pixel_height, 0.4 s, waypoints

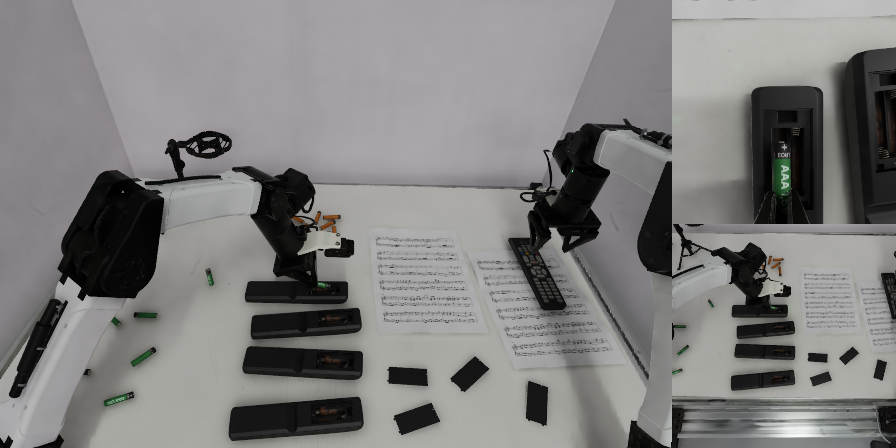R 442 577 610, 0 100 4, -100 0 -3, 62. L -38 629 559, 41 91 -4, -3 -3 -100, 9. Camera 670, 1 65 76, 100 -2 0

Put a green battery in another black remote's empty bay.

R550246094500500500501 L314280039501501498491
